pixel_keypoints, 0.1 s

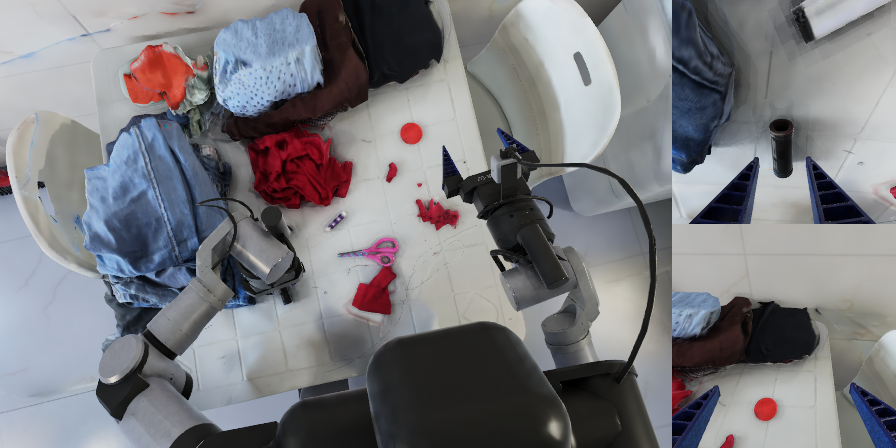R 246 -148 1029, -30 -85 44, 95 -31 5, 103. L -115 134 1207, 6 31 95, 93 -36 5, 40. Camera 1248, 0 -15 -99

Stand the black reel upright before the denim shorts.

L436577509458590508435603508
